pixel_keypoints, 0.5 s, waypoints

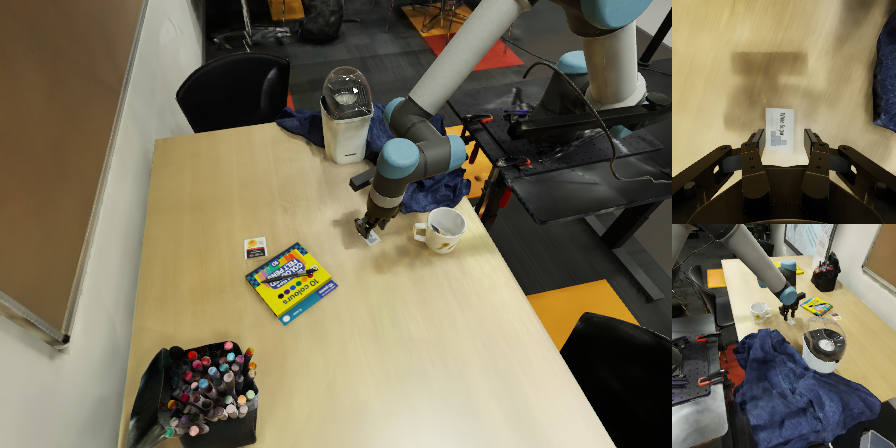R 99 12 997, -9 51 86, 83 -43 34, 44. Camera 820, -1 -63 -78

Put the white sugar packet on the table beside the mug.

R542474507526518508543504504
